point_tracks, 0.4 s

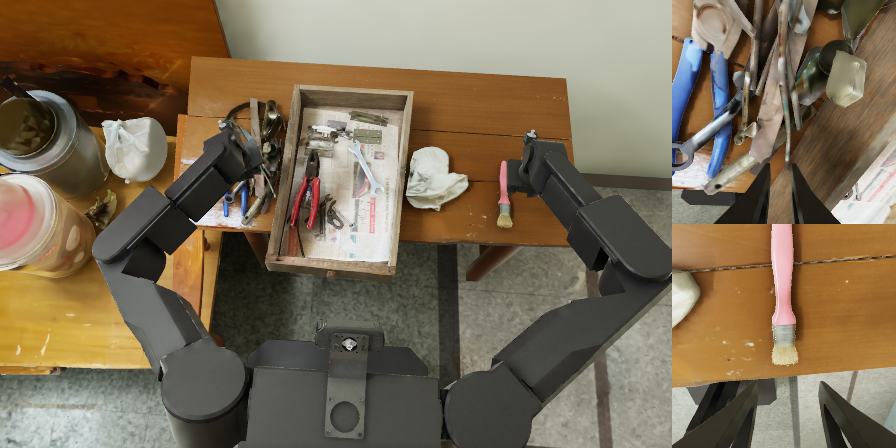R 430 -75 1209, 1 39 92, 99 11 -6, 44. L -197 -125 1245, 25 22 94, 89 -44 -13, 15. Camera 1231, 1 -32 -95
0: (536.7, 167.0, 1.098)
1: (505.2, 190.6, 1.211)
2: (532.6, 193.4, 1.207)
10: (233.2, 155.1, 1.132)
11: (261.0, 168.9, 1.243)
12: (248.5, 175.4, 1.247)

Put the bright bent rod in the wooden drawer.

0: (536.8, 167.3, 1.099)
1: (505.6, 190.9, 1.212)
2: (533.2, 193.5, 1.208)
10: (240.1, 160.2, 1.154)
11: (267.3, 174.2, 1.264)
12: (254.5, 180.9, 1.269)
